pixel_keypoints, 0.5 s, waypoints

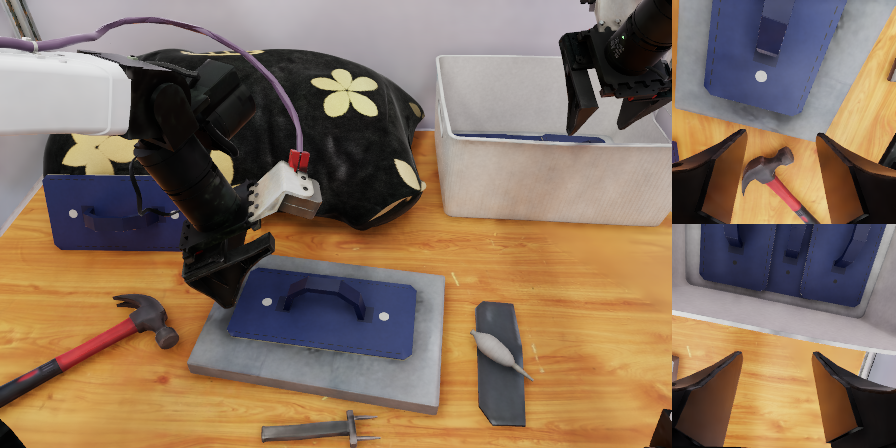R 346 -138 668, -2 29 96, 99 -11 6, 65. L -124 64 603, 39 69 61, 13 62 -78, 65. Camera 549, -2 -75 -67

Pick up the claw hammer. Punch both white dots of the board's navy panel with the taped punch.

R783312443703427429766399446 L282497482364622499355544497
